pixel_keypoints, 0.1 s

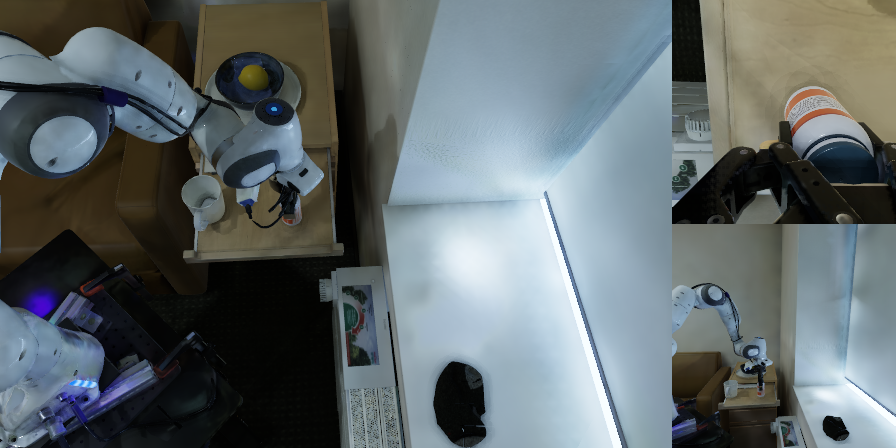R -109 -43 1168, 0 46 89, -7 -89 46, 50. Camera 1052, 1 -45 -89

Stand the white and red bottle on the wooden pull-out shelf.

R452436511457483518456468502
